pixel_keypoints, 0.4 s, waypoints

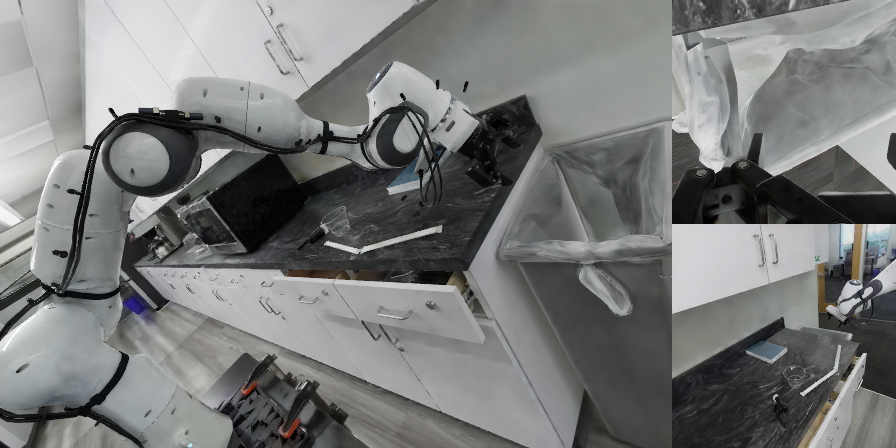R 374 -123 682, 86 40 30, 34 -91 25, 87. Camera 382, -53 -79 -30

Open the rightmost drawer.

R557441551593508554603448555
